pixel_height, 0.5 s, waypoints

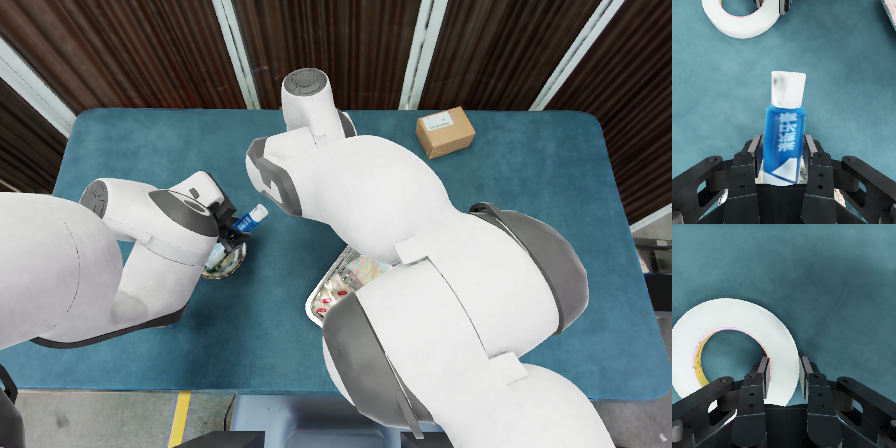R -54 810 437, 0 100 1, 34 1 -94, 26. L -213 756 294, 33 91 25, 61 0 -79, 35. Camera 834, -1 93 37, 100 1 0

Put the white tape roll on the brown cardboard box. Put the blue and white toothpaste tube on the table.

R340161096499491500474 L209205157495494504465
